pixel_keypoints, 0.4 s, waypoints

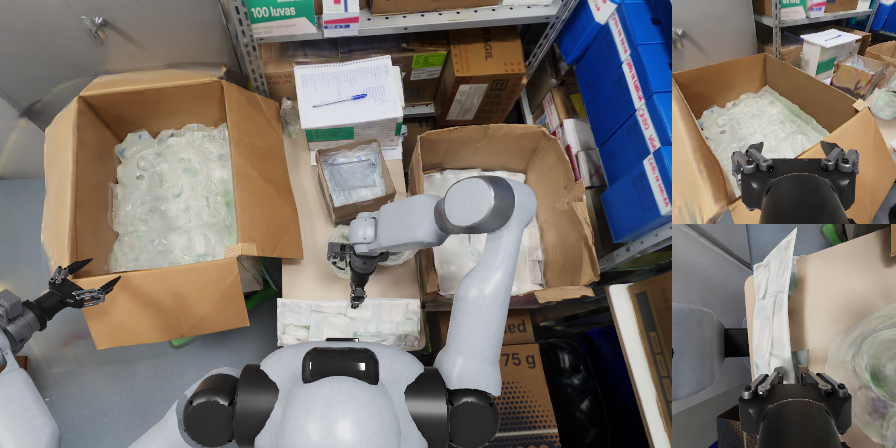R 49 227 1236, -9 69 72, 2 -72 69, 23. L -553 107 1059, 42 -45 79, 87 44 -21, 90. Camera 1307, -2 -33 -95

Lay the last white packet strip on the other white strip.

R523580520517624523517608518
